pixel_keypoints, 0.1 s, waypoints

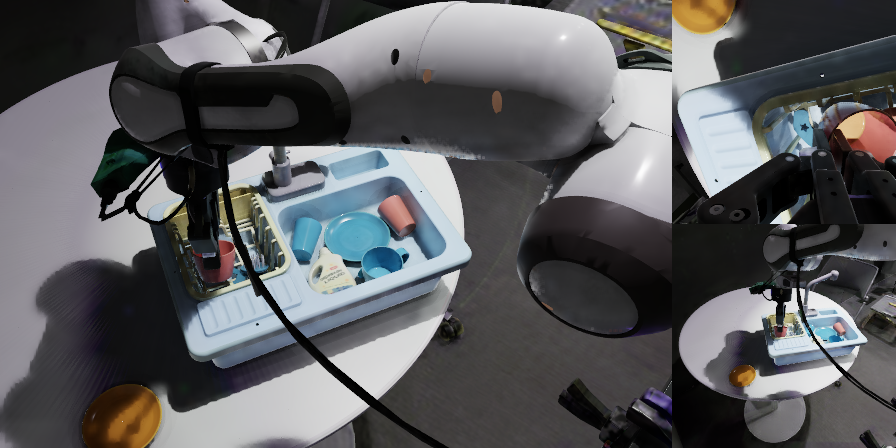R -164 44 833, 3 83 55, -9 -55 83, 5. Camera 772, 0 -65 -76

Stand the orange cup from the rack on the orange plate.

R355388444371520456370506451
